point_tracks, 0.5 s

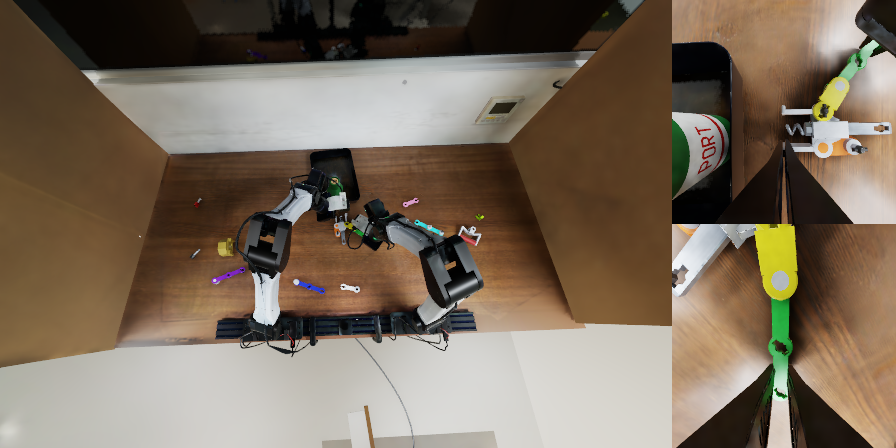R 135 60 932, -9 22 97, 60 -77 23, 14. L -2 -41 952, 51 25 82, 10 93 -35, 3. Camera 910, -1 -37 -93
0: (378.3, 233.8, 0.816)
1: (368.0, 242.7, 0.928)
2: (372.8, 236.0, 0.936)
10: (318.3, 204.3, 0.854)
11: (335.7, 216.5, 0.948)
12: (335.1, 211.2, 0.956)

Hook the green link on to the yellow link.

0: (378.6, 233.3, 0.816)
1: (368.0, 241.3, 0.929)
2: (370.7, 237.2, 0.934)
10: (318.8, 204.9, 0.854)
11: (336.3, 217.1, 0.948)
12: (335.8, 212.5, 0.955)
